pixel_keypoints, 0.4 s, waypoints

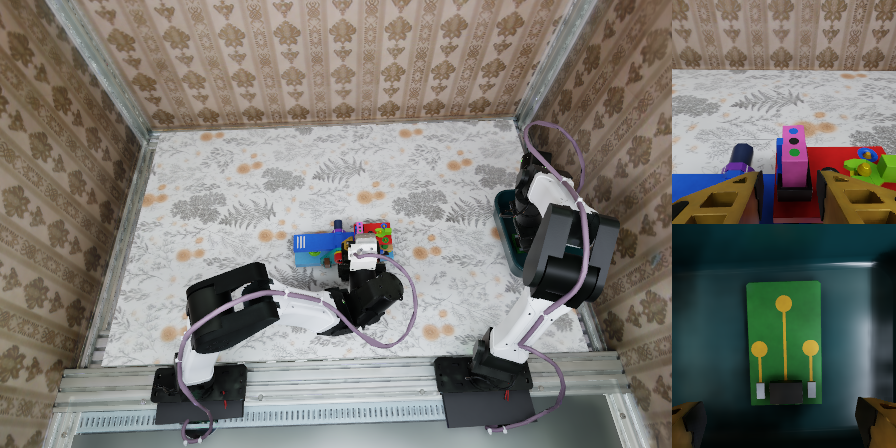R 470 18 979, 39 43 81, 5 87 -49, 78. L 53 39 908, -3 -78 63, 100 -6 -3, 29. Camera 939, -2 -49 -87

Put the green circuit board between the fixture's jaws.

R692482523686485522699540523 L527595500533525500514527500
